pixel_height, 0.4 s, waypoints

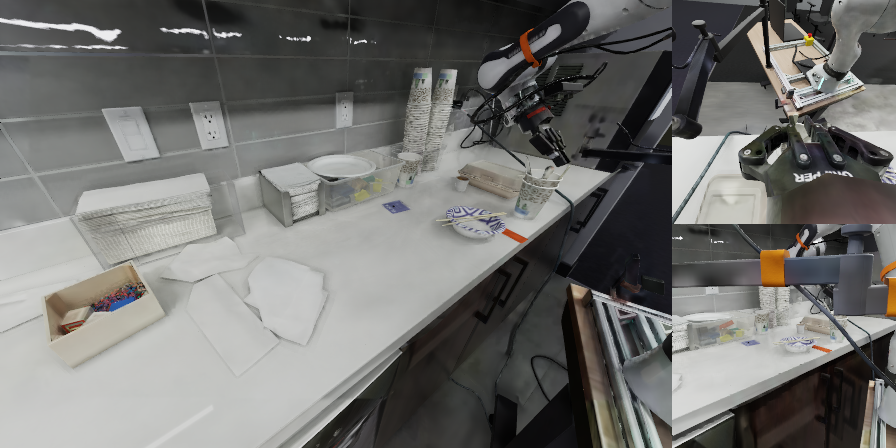R 613 218 662, 39 65 -66, -84 -4 -54, 24. Camera 402, 0 54 84, 100 -1 0

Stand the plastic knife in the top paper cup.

R569128265499500499536
